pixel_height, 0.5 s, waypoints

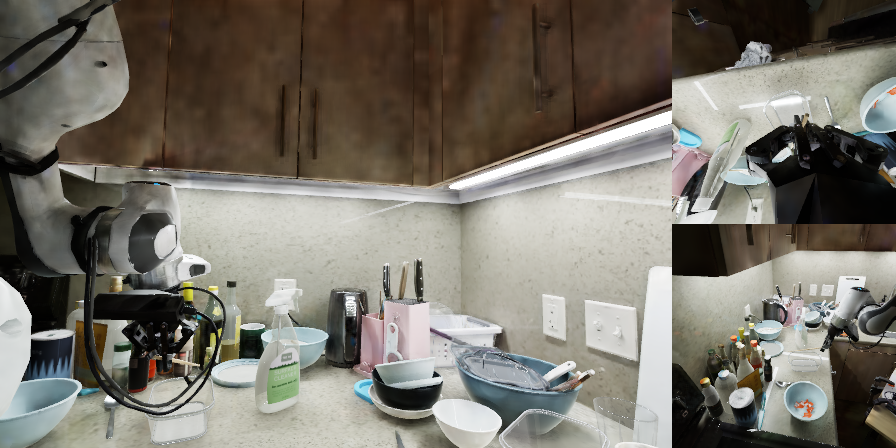R -322 229 638, -2 96 29, -100 -1 -5, 8. Camera 383, 0 -7 100, 100 -3 0

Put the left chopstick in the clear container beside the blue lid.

R154380141500499498492
